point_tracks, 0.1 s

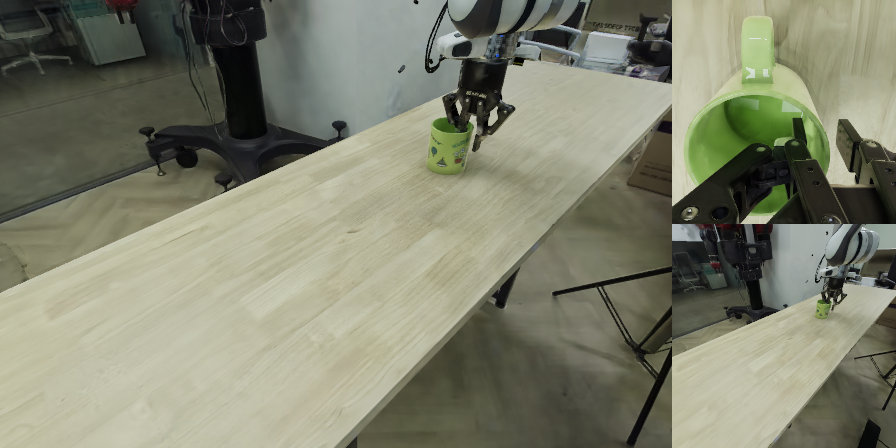R 273 -167 748, 4 79 62, 74 39 -54, 26. Camera 413, -4 -78 -62
0: (481.4, 82.6, 0.674)
1: (458.7, 139.6, 0.761)
2: (479.9, 145.7, 0.736)

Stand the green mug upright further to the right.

0: (480.9, 79.3, 0.671)
1: (454.5, 135.9, 0.762)
2: (483.1, 144.1, 0.728)
